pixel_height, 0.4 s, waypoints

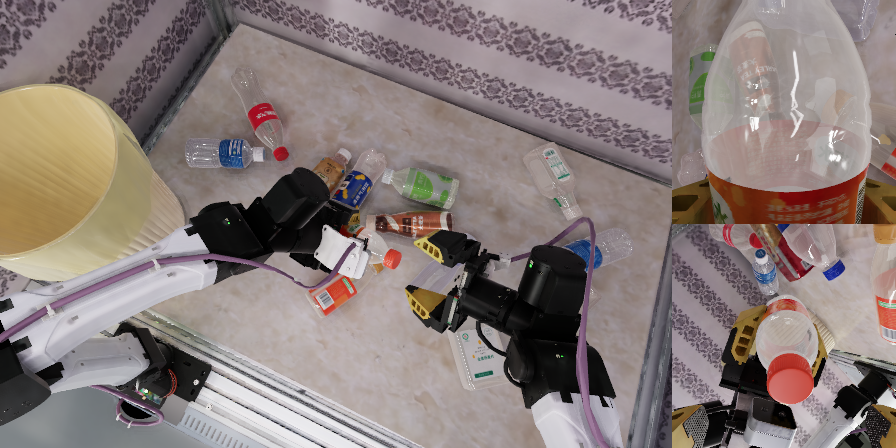R 121 569 113, -75 43 50, -7 71 -70, 79. L 19 624 178, 66 74 16, -31 46 -83, 54. Camera 773, 0 95 31, 100 0 0

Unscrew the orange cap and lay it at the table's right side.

R394261190501500500501 L348237149500500500459
